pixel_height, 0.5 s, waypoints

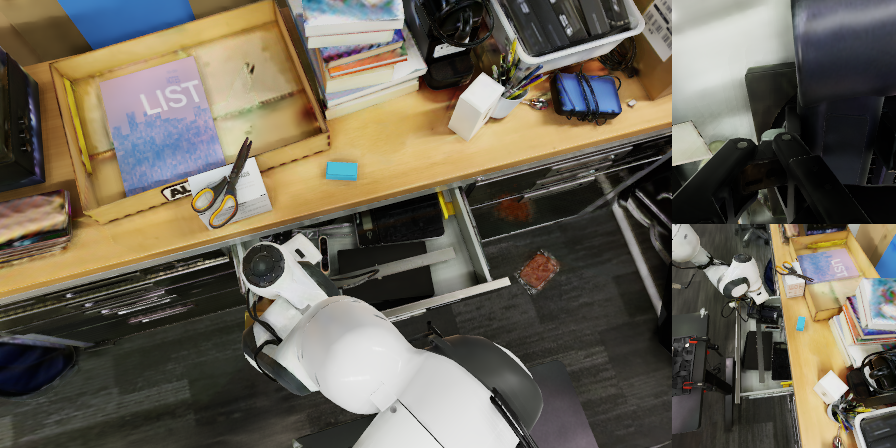R -108 1115 206, 2 100 9, -100 2 5, 46. Camera 1340, 0 95 30, 100 0 0

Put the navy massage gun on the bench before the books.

R289286227500502502460
